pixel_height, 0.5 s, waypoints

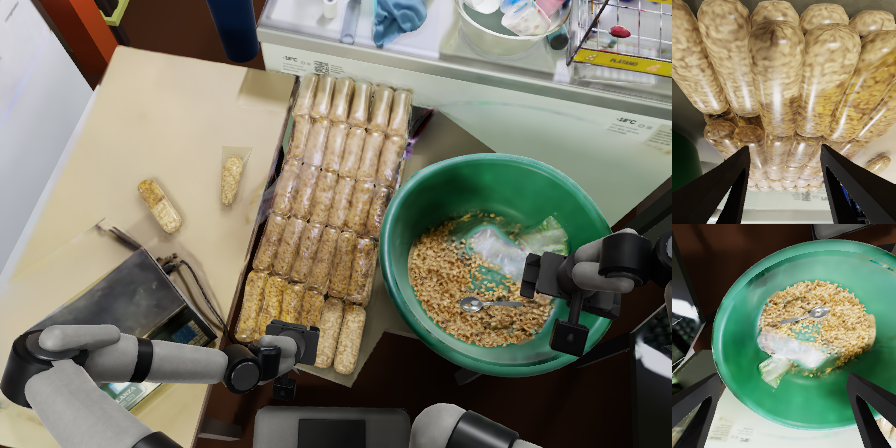R 341 820 229, 8 100 -3, -95 8 30, 89. L -94 1084 235, 9 87 48, -98 0 18, 50. Camera 1216, -1 92 40, 100 2 0

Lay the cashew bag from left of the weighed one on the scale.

R559298396500500500499 L304334111500502500501
